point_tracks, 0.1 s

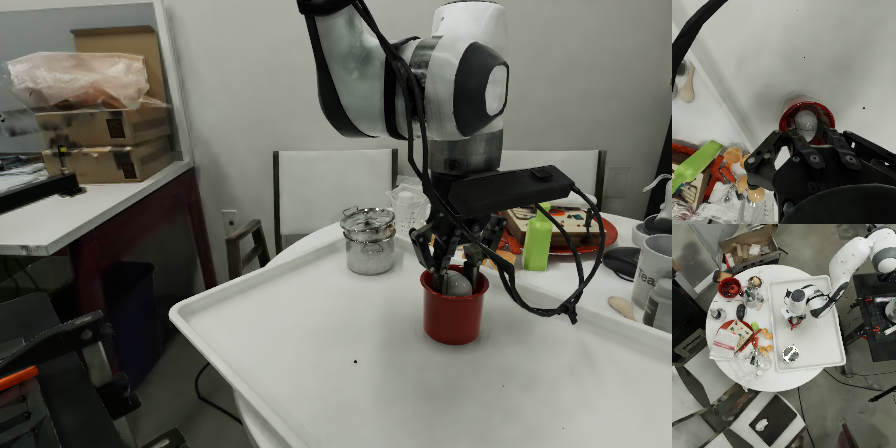R 163 83 606, 5 92 39, -95 17 -27, 39. Camera 403, -6 -92 -39
0: (460.0, 202.2, 0.559)
1: (473.6, 280.0, 0.614)
2: (436.2, 288.8, 0.598)

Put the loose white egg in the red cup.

0: (460.1, 202.2, 0.559)
1: (463.2, 282.6, 0.609)
2: (447.1, 286.3, 0.602)
